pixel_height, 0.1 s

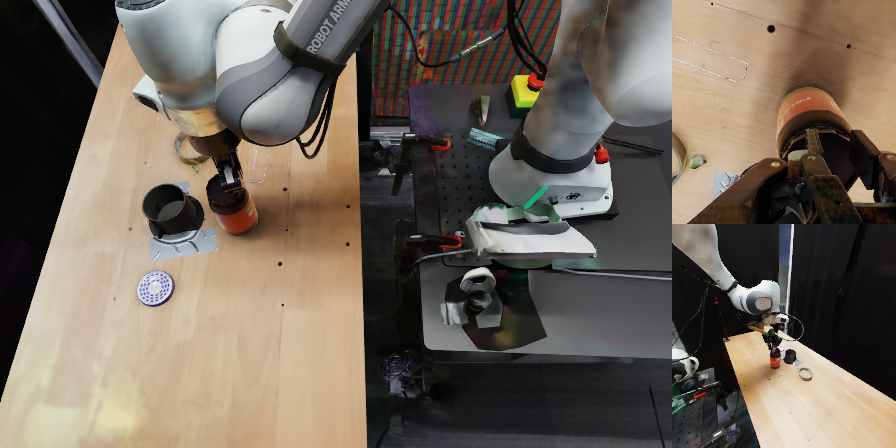R -170 596 374, 3 100 2, 28 1 -96, 27. Camera 747, -1 90 44, 100 1 0

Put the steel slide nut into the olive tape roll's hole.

R265182150495506499501
